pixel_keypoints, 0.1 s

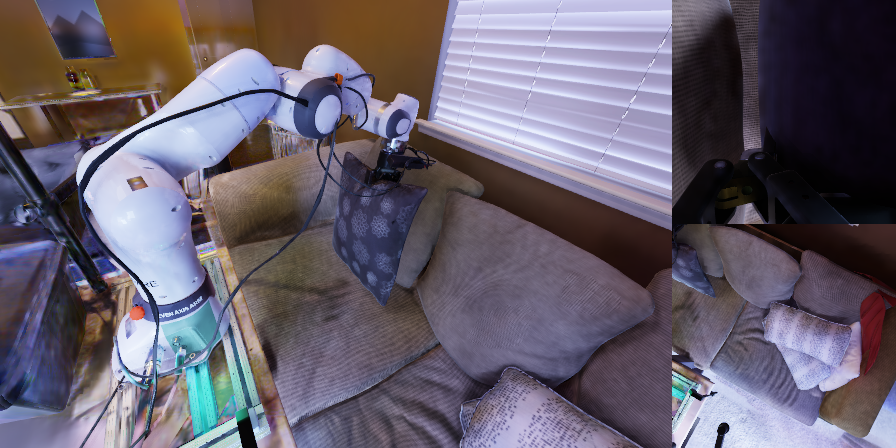R 153 -108 1063, -23 85 47, -88 3 -48, 67. Camera 878, 0 -81 -58

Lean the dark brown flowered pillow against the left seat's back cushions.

R553416511549460505538460522
